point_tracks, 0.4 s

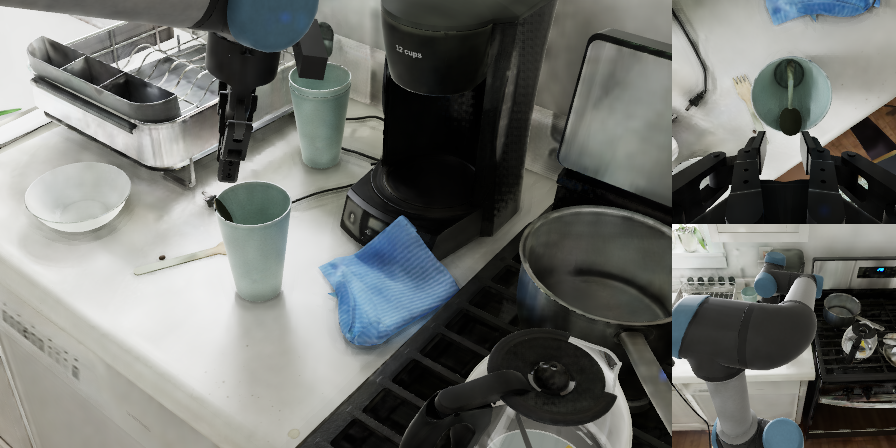R -120 -74 912, -20 78 59, 13 62 -78, 31. Camera 684, 0 -79 -61
0: (242.3, 60.1, 0.841)
1: (227.7, 145.1, 0.931)
2: (229.2, 170.5, 0.892)

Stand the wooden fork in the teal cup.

0: (71.8, 98.1, 0.865)
1: (127.6, 163.9, 0.966)
2: (135.9, 187.4, 0.928)
